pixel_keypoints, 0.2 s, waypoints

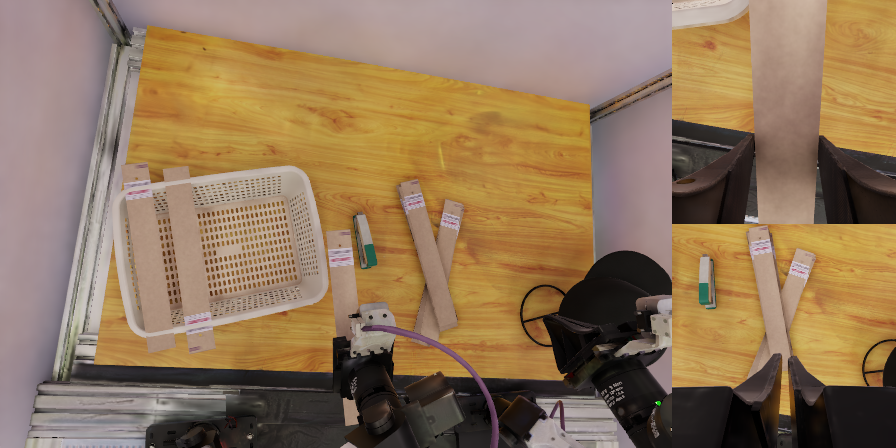R 306 136 532, -18 -68 71, 98 -7 18, 4. L 27 219 657, -21 -40 89, 98 -8 19, 43. Camera 827, 19 -13 -97

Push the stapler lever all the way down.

R744751554679637555696633556 L556792514535703504524707516
